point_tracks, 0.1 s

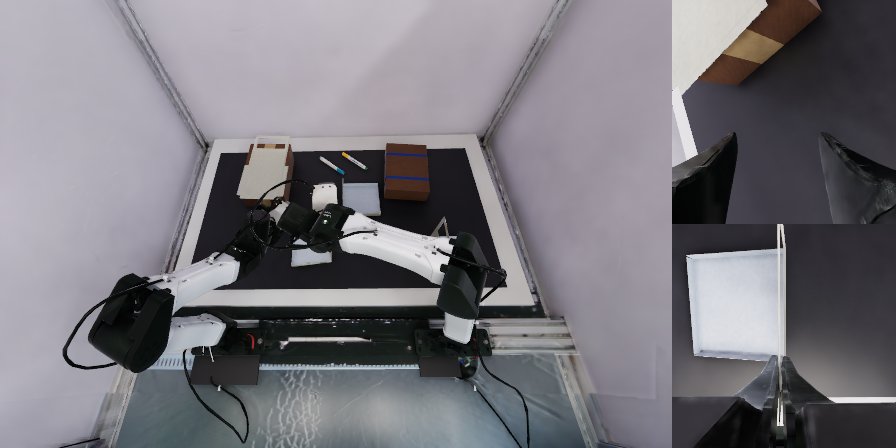R -26 28 769, 4 -21 98, 100 -5 -5, 1. L -227 -3 886, 2 -49 87, 72 61 33, 57. Camera 855, -3 -49 -87
0: (322.8, 247.1, 0.652)
1: (322.6, 234.4, 0.769)
2: (330.4, 234.0, 0.768)
10: (253.0, 244.1, 0.782)
11: (273.3, 230.3, 0.899)
12: (253.6, 215.2, 0.873)

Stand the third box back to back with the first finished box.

0: (321.5, 229.9, 0.675)
1: (321.6, 220.7, 0.793)
2: (328.7, 220.3, 0.792)
10: (240.2, 234.7, 0.780)
11: (263.0, 211.0, 0.876)
12: (246.0, 197.4, 0.841)
